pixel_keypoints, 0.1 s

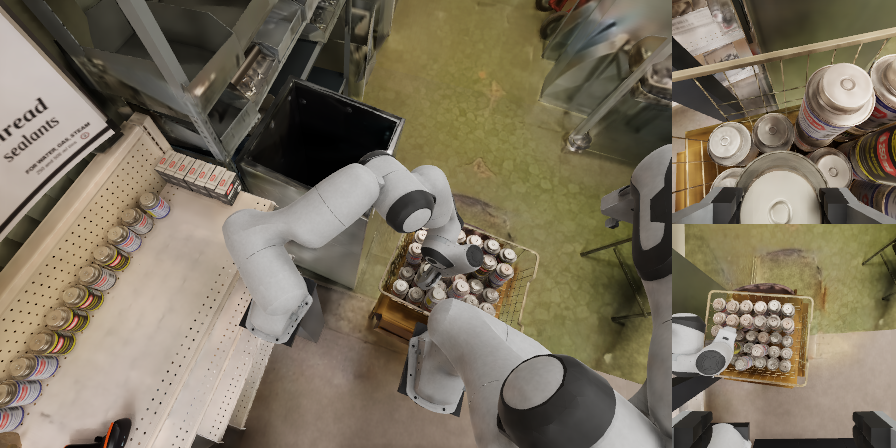R 608 13 648, 0 40 92, 93 34 -15, 78. L 357 171 1226, -21 27 94, 65 -68 34, 43. Camera 1029, 0 -40 -92

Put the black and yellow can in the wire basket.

R856469500771497501826523499 L609562504596562502589575506
